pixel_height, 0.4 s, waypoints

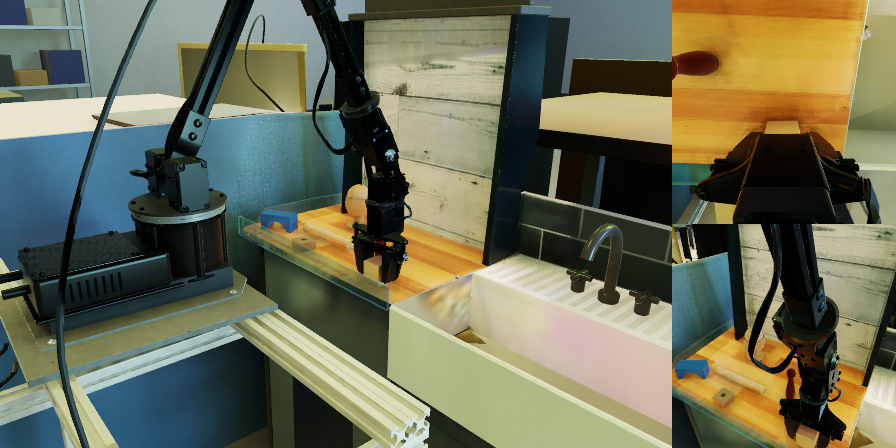R 58 304 713, 1 100 0, 65 -1 -76, 41. Camera 324, 0 32 95, 100 0 0

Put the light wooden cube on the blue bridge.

R379268021501501500459
